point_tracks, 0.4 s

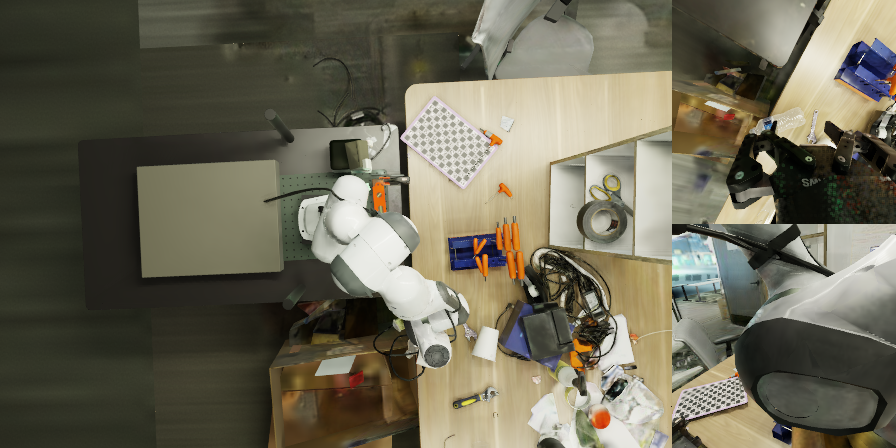R 309 327 1792, 10 -8 99, 85 -50 -12, 80. Camera 1996, -4 1 -100
0: (432.2, 332.9, 1.673)
1: (416.2, 330.0, 1.798)
2: (442.5, 315.5, 1.786)

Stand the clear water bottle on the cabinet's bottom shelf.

0: (427.7, 348.3, 1.717)
1: (411.2, 341.0, 1.842)
2: (440.0, 334.5, 1.830)
